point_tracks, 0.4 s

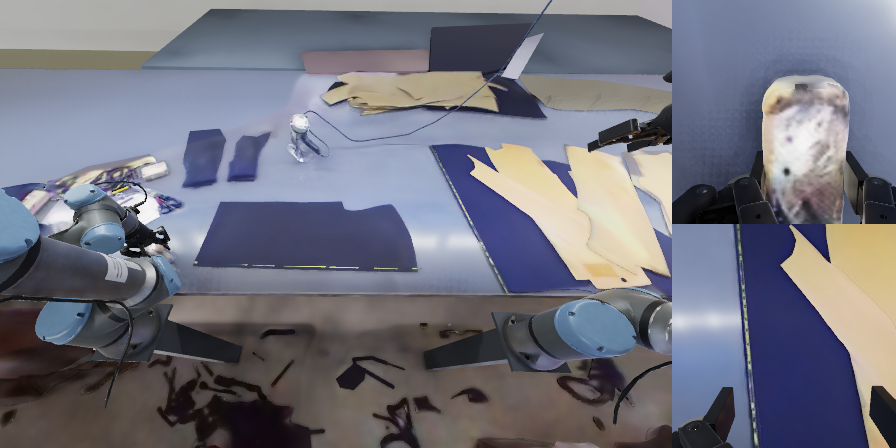R 665 -185 551, 2 12 99, 100 2 -2, 87. L -651 103 831, -1 57 82, 74 -55 39, 51. Camera 770, 1 -57 -82
0: (681.4, 120.2, 0.431)
1: (585.2, 148.1, 0.552)
2: (630.4, 148.8, 0.549)
10: (136.2, 234.8, 0.732)
11: (169.5, 246.2, 0.845)
12: (149.4, 257.8, 0.817)

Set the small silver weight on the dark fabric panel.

10: (136.4, 235.0, 0.732)
11: (164.1, 249.6, 0.837)
12: (155.5, 254.6, 0.825)
